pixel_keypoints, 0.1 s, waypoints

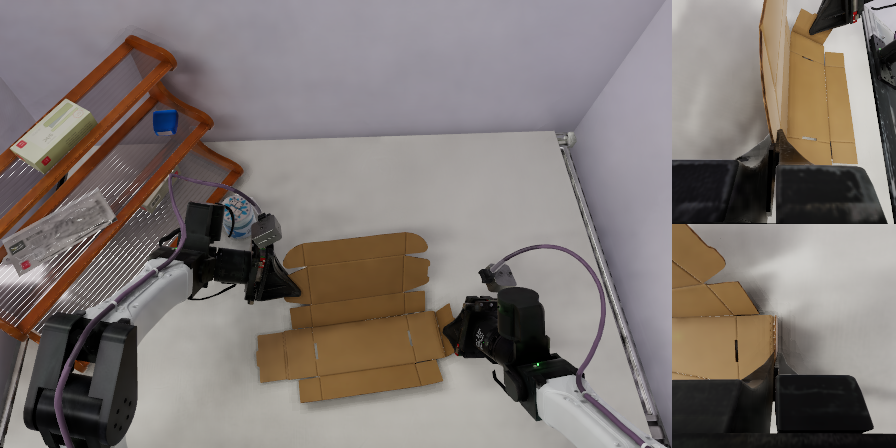R 207 191 904, -36 -23 90, 92 8 38, 1. L -73 115 882, 95 13 27, 15 57 -81, 1. Camera 918, 1 -46 -89

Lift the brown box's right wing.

R655703500609656501616656499 L393604472462615482461604476
